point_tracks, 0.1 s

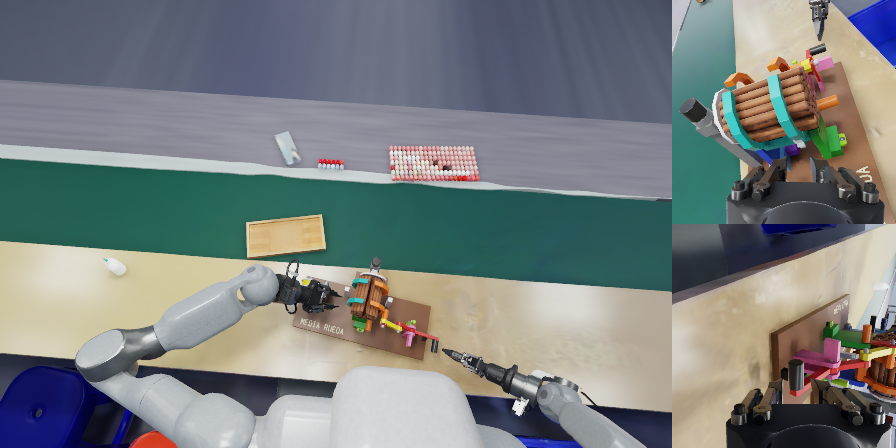R 335 387 1134, -75 -20 63, -47 -50 -73, 33. L 6 231 1125, 72 27 64, -29 95 -7, 29. Camera 1256, 1 -45 -90
0: (487.0, 370.1, 1.058)
1: (449.3, 354.5, 1.153)
2: (444.7, 350.1, 1.114)
10: (307.0, 295.3, 1.049)
11: (335.7, 309.0, 1.124)
12: (340.4, 293.2, 1.127)

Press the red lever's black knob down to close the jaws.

0: (488.4, 370.4, 1.056)
1: (450.4, 354.9, 1.151)
2: (445.9, 350.4, 1.112)
10: (306.2, 294.5, 1.045)
11: (335.0, 308.5, 1.120)
12: (339.8, 292.2, 1.123)
